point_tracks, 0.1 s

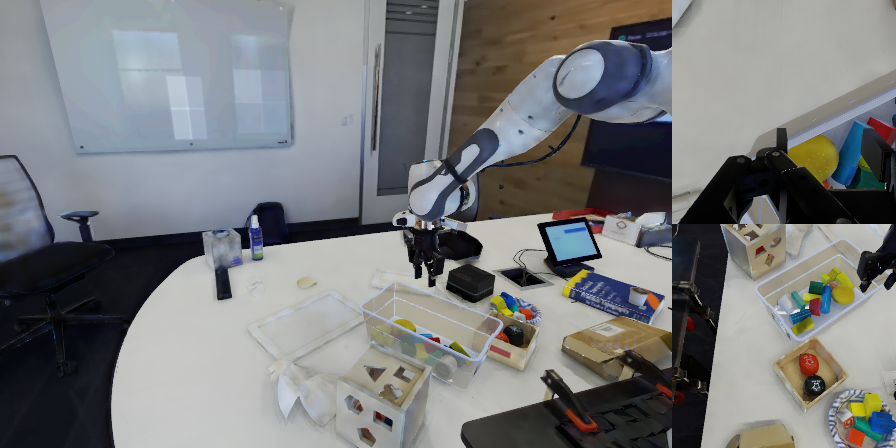R 262 163 1041, 8 95 29, 40 24 -88, 60. Camera 662, 1 -94 -35
0: (424.9, 241.2, 1.005)
1: (416.9, 274.6, 1.076)
2: (434.0, 284.9, 1.005)

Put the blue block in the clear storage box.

0: (437.8, 239.1, 1.005)
1: (429.1, 271.9, 1.079)
2: (446.3, 282.6, 1.009)
